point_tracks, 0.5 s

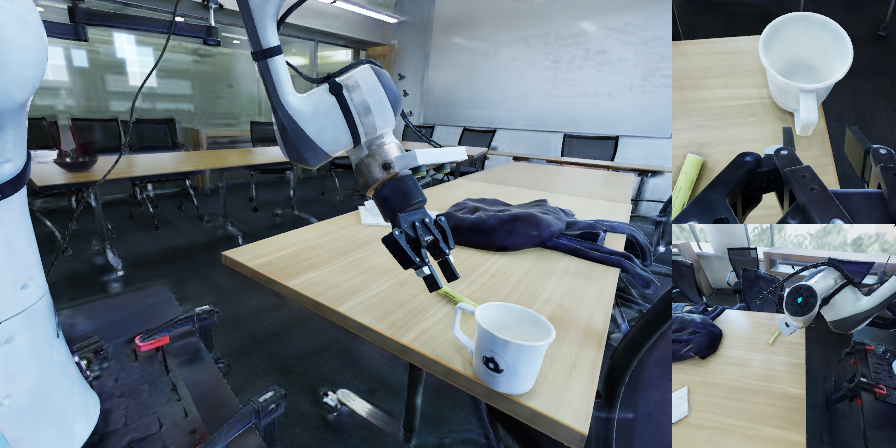R 160 83 520, 42 88 -23, -74 18 -65, 45. Camera 345, 3 -95 -31
0: (405.2, 210.2, 0.548)
1: (453.8, 273.7, 0.541)
2: (430.6, 286.0, 0.499)

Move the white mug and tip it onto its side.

0: (417.4, 234.3, 0.543)
1: (466.5, 298.5, 0.537)
2: (443.9, 313.3, 0.495)
